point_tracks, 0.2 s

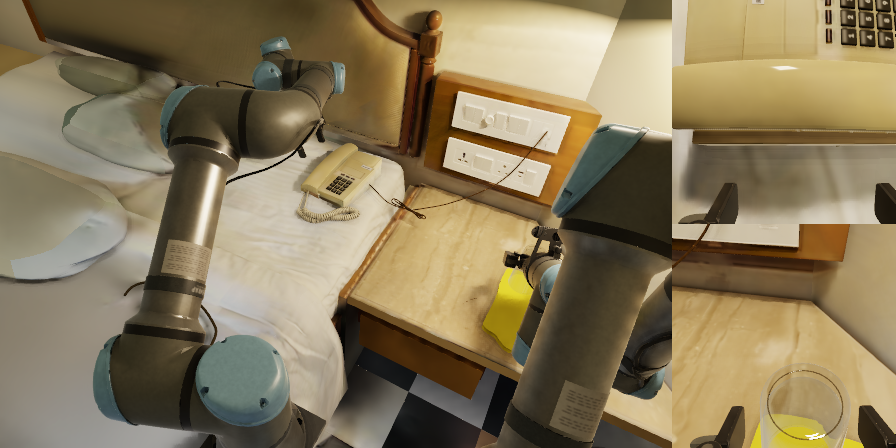R 458 84 1044, 26 -10 96, 95 22 -23, 75. L -68 -220 1332, 31 79 52, -57 59 -56, 88. Camera 1047, 0 -74 -68
0: (542.4, 270.2, 0.928)
1: (511.5, 255.2, 1.055)
2: (554.4, 264.8, 1.033)
10: (299.0, 112.6, 1.270)
11: (302.0, 159.2, 1.302)
12: (323.8, 141.1, 1.363)

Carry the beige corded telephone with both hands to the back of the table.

0: (545.6, 272.7, 0.896)
1: (510.7, 256.2, 1.024)
2: (560.8, 267.5, 0.999)
